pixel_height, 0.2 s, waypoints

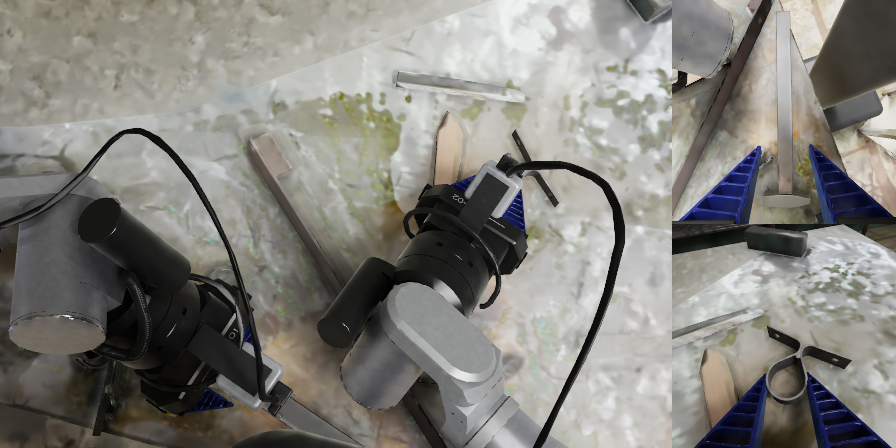R 182 1068 279, 46 53 72, 84 0 -54, 38. L -90 958 62, 42 87 -28, -54 -1 -84, 49. Camera 1086, 0 98 22, 100 0 0

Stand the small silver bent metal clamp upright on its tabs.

R504181038500500500462 L242379128500500500501
